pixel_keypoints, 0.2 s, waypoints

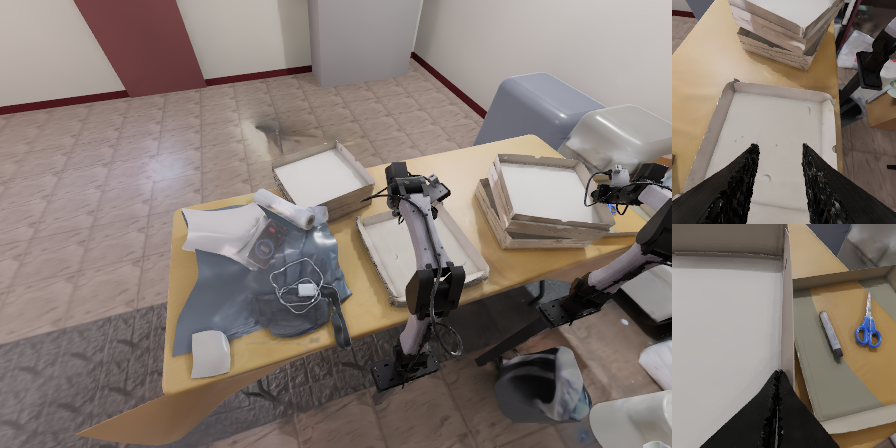R 998 -114 1083, 11 -11 99, 99 12 -10, 3. L 289 -34 865, 69 16 71, 43 70 -57, 40. Camera 950, 0 -62 -78

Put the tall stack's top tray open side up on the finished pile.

R783459503753460503756460504 L574472499600496496586473503
